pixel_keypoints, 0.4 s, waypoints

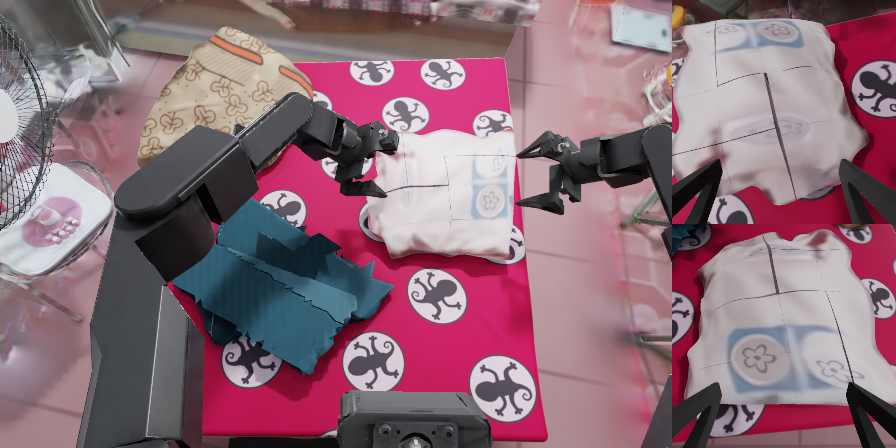R 352 -85 822, -67 11 73, 14 -95 28, 94. L 93 -97 829, 73 34 59, -20 94 -29, 87. Camera 849, -1 -46 -89

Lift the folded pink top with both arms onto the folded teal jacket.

R761435588697494582698413582 L476423580515496576522422580
